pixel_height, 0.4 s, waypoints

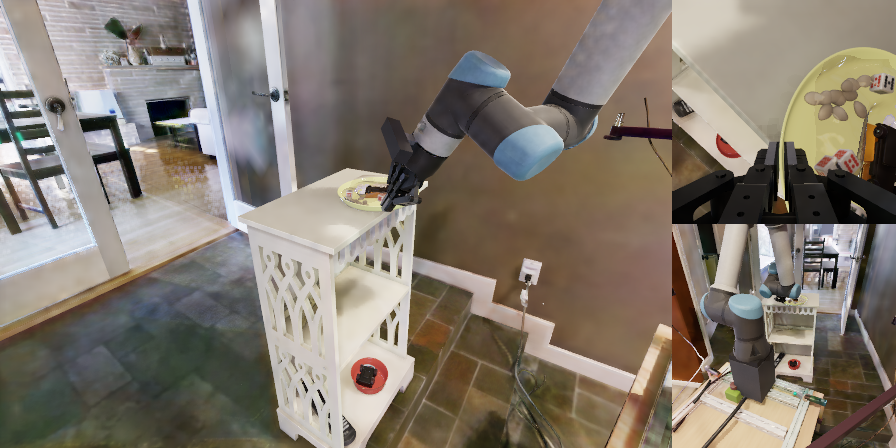R 101 248 631, -39 84 37, -11 -44 89, 4. Camera 278, -2 42 91, 100 4 0

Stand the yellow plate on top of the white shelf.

R390203030500500500536
